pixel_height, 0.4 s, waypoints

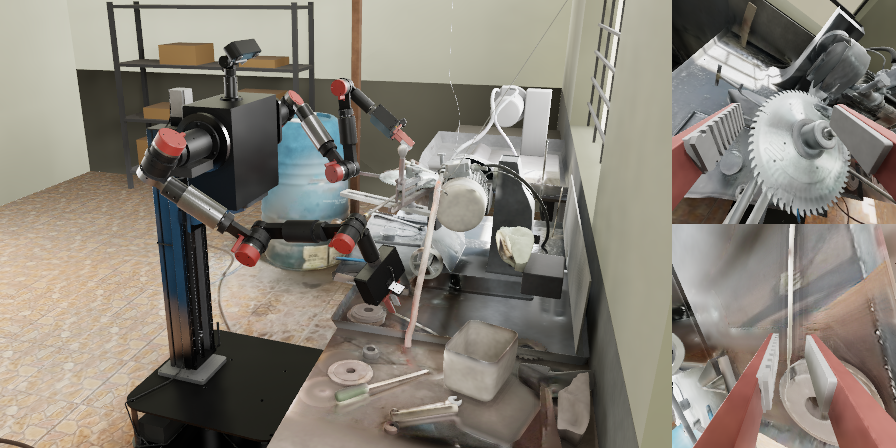R 157 794 1531, 36 90 23, -58 42 -70, 20. L 247 476 2088, 73 63 -28, -3 -38 -92, 70. Camera 853, 0 34 94, 100 0 0

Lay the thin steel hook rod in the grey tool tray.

R397314025500500500501
